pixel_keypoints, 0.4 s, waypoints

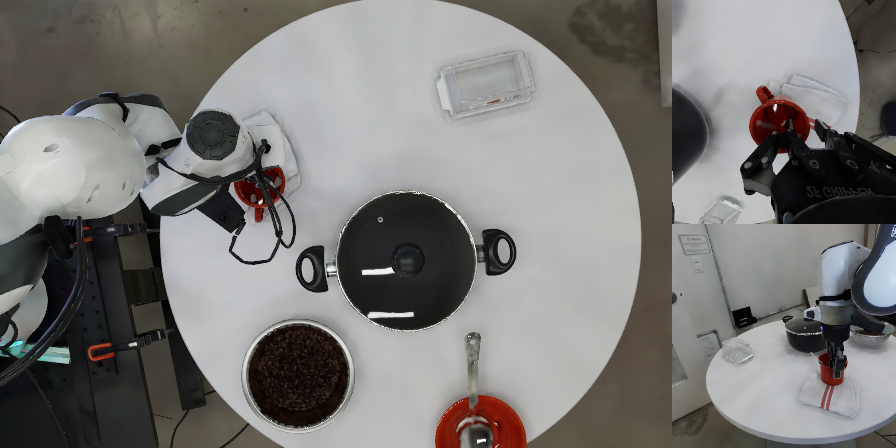R -168 -99 1316, -1 7 100, -81 -58 3, 38. Camera 1386, 1 -7 -100

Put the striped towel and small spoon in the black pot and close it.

R398403498411423499402414498
